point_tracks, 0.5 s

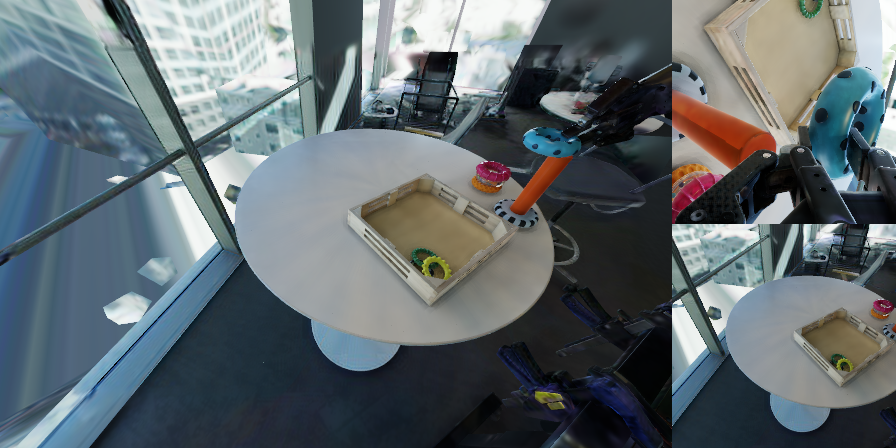R 487 -175 467, -75 47 46, -66 -50 -56, 30. Camera 449, 1 -70 -72
0: (654.6, 96.3, 0.412)
1: (573.7, 147.2, 0.481)
2: (572.0, 129.7, 0.453)

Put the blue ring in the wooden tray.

0: (623.5, 107.7, 0.400)
1: (542.2, 154.0, 0.475)
2: (537.8, 141.6, 0.459)
